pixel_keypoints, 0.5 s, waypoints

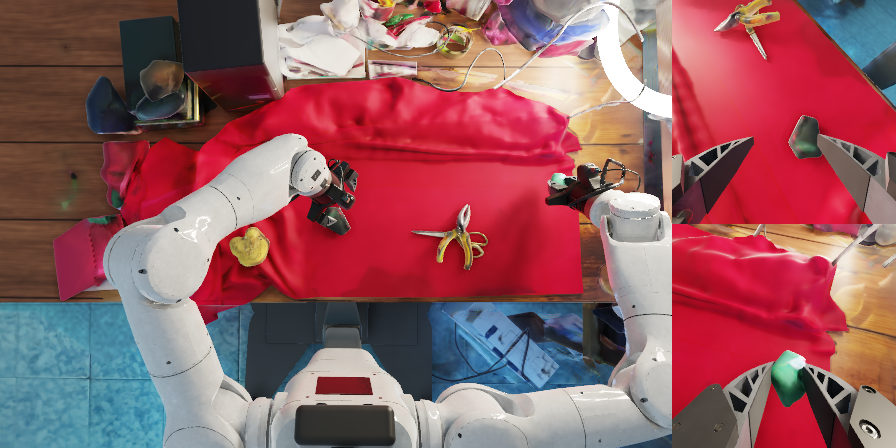R 541 -97 1050, -11 -41 91, 97 -26 0, 30. L 14 -48 1029, 36 25 90, -53 85 -2, 89. Camera 1123, -1 -3 -100

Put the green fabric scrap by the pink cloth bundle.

R751467500716443500724439500 L476461541491519525510455534
